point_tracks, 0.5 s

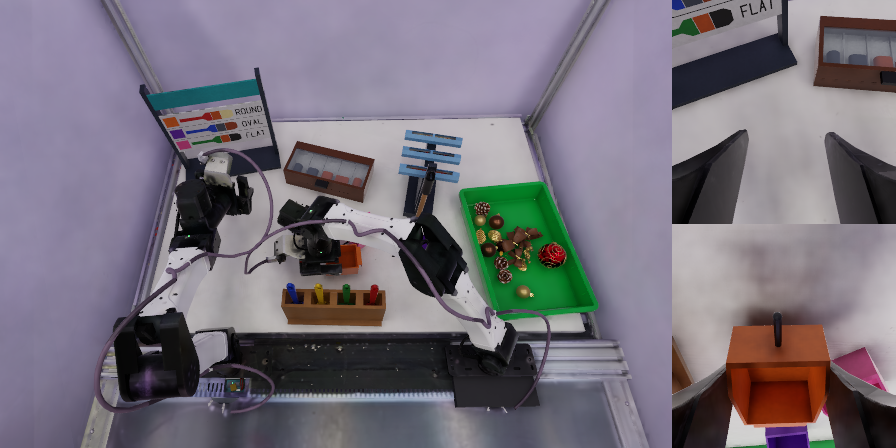R -8 95 1012, -3 45 89, -8 -89 45, 66. L -242 -90 947, 20 -67 71, 98 17 -12, 64. Camera 973, -3 -48 -88
0: (334.4, 241.2, 0.905)
1: (334.5, 275.8, 0.993)
2: (331.8, 245.2, 1.031)
10: (216.3, 219.7, 0.861)
11: (253.2, 189.7, 0.942)
12: (220.8, 184.4, 0.952)

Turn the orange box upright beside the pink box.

0: (336.4, 244.7, 0.913)
1: (338.1, 272.2, 1.008)
2: (336.5, 256.3, 1.029)
10: (216.4, 219.7, 0.861)
11: (253.4, 189.7, 0.942)
12: (220.7, 184.4, 0.952)
